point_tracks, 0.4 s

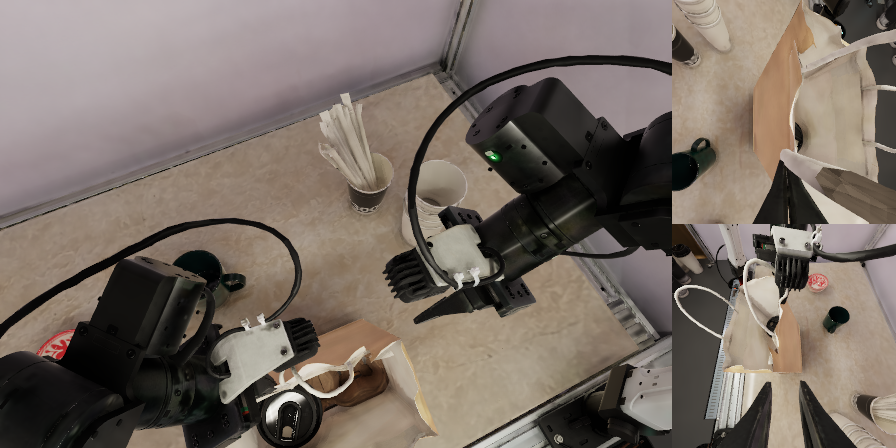R 83 77 427, -64 57 51, -40 -82 41, 29. L -77 175 461, 52 29 81, 39 76 -52, 2. Camera 762, 0 -44 -90
0: (524.2, 233.7, 0.365)
1: (431.8, 324.1, 0.417)
2: (407.9, 280.0, 0.437)
10: (172.0, 389.5, 0.364)
11: (267.4, 397.1, 0.455)
12: (261.2, 377.4, 0.466)

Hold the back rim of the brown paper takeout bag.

0: (523.1, 232.2, 0.366)
1: (430.4, 321.8, 0.418)
2: (407.3, 278.7, 0.437)
10: (172.3, 398.6, 0.354)
11: (270.8, 399.2, 0.447)
12: (264.7, 380.9, 0.457)
